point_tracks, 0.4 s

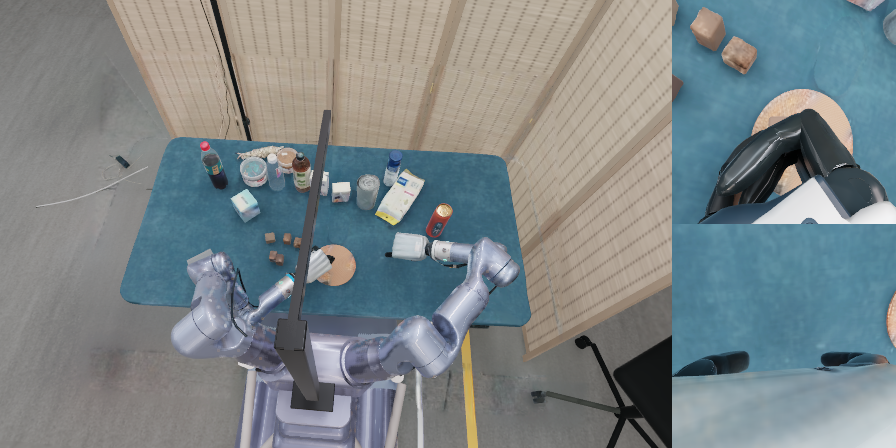R 216 107 1295, -2 47 88, -99 -14 6, 60, tips -13 89 123, -24 139 140, -27 79 87, -39 82 70, -56 79 65. L -59 118 1338, 7 -5 100, 93 -37 -8, 30, tips 8 97 112, 28 125 138, 30 80 88, 41 82 68, 57 79 64. Camera 1295, 2 -47 -88
0: (408.6, 240.6, 1.189)
1: (414.3, 258.3, 1.293)
2: (389.8, 254.8, 1.297)
3: (-0.013, 0.089, 0.123)
4: (-0.024, 0.139, 0.140)
5: (-0.027, 0.079, 0.087)
6: (-0.039, 0.082, 0.070)
7: (-0.056, 0.079, 0.065)
10: (314.4, 264.3, 1.218)
11: (325.4, 256.2, 1.336)
12: (311.9, 261.5, 1.340)
13: (0.008, 0.097, 0.112)
14: (0.028, 0.125, 0.138)
15: (0.030, 0.080, 0.088)
16: (0.041, 0.082, 0.068)
17: (0.057, 0.079, 0.064)

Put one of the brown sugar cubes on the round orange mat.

0: (408.7, 240.5, 1.189)
1: (415.4, 258.5, 1.293)
2: (388.8, 254.6, 1.297)
4: (-0.024, 0.138, 0.140)
10: (324.9, 278.8, 1.220)
11: (330.2, 266.1, 1.336)
12: (324.3, 266.6, 1.338)
